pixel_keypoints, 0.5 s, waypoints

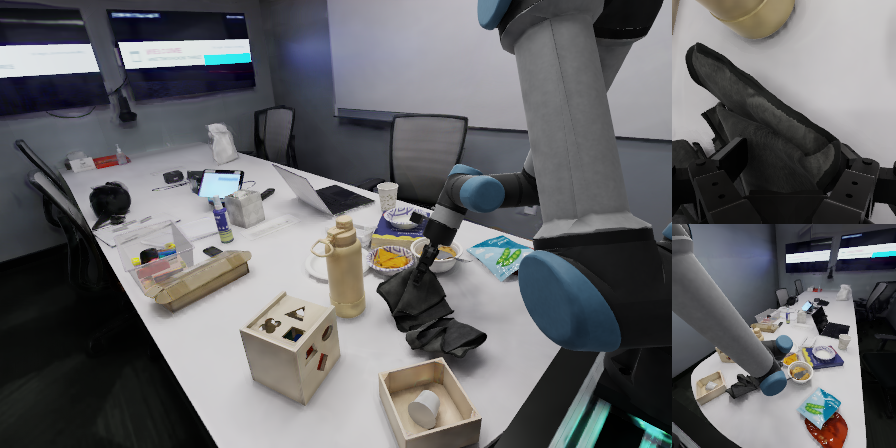R 213 141 873, -38 91 16, 33 -3 94, 58. Camera 589, -9 -90 -42

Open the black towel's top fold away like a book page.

R597526525575590537584586519
